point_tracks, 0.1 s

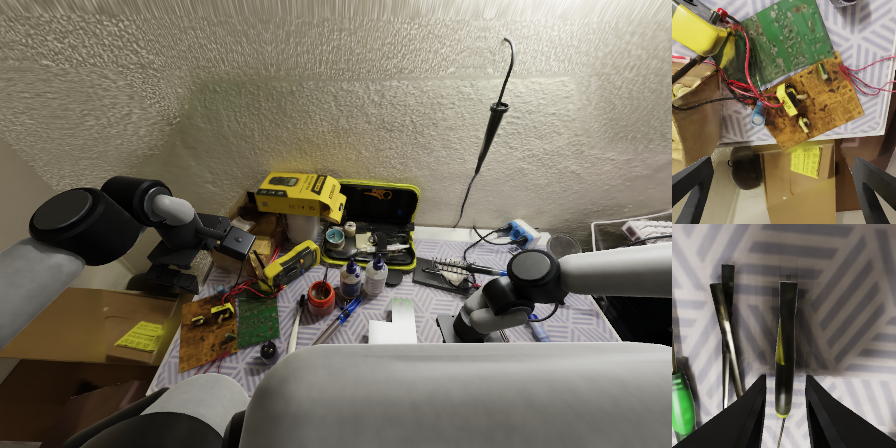R 246 268 530, -1 79 62, -100 -1 0, 25. L -236 80 468, 0 69 73, -18 71 -68, 89. Base. Camera 592, 0 -69 -72
0: (474.8, 321.6, 0.456)
1: (465.6, 353.6, 0.530)
2: (444.0, 353.4, 0.530)
10: (177.4, 222.5, 0.381)
11: (189.7, 294.9, 0.431)
12: (221.1, 244.9, 0.505)
base: (0.000, 0.000, 0.000)

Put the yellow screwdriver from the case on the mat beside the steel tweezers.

0: (485.0, 310.6, 0.422)
1: (484.2, 347.1, 0.495)
2: (440.3, 346.7, 0.495)
10: (177.4, 222.4, 0.381)
11: (189.7, 294.7, 0.431)
12: (221.1, 244.7, 0.505)
